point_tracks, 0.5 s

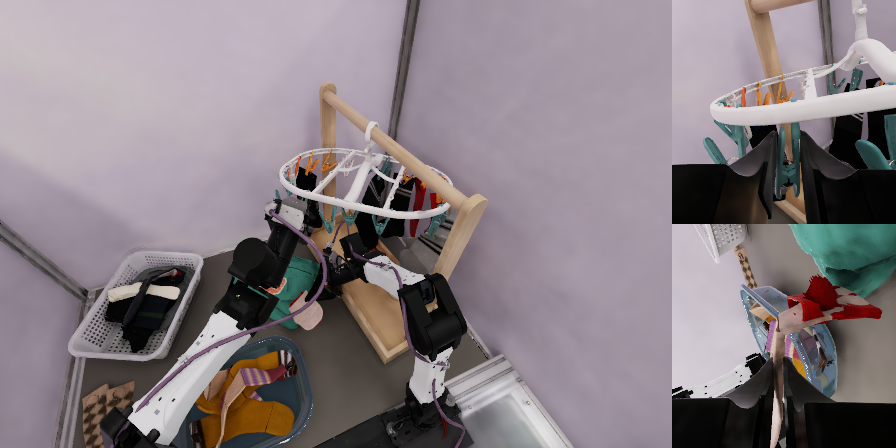R -77 213 860, -87 40 30, 49 60 64, 4. L -73 -47 653, 32 -87 37, 94 34 -4, 17. Camera 916, 0 -68 -73
0: (345.8, 283.1, 0.825)
1: (307.4, 295.0, 0.852)
2: (311.9, 298.7, 0.868)
10: (281.9, 251.8, 0.609)
11: (310.9, 205.7, 0.652)
12: (295.3, 200.1, 0.654)

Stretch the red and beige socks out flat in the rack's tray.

0: (344.6, 281.2, 0.828)
1: (302.5, 290.1, 0.823)
2: (304.5, 295.2, 0.833)
10: (281.8, 251.8, 0.609)
11: (309.7, 205.3, 0.653)
12: (296.3, 200.5, 0.654)
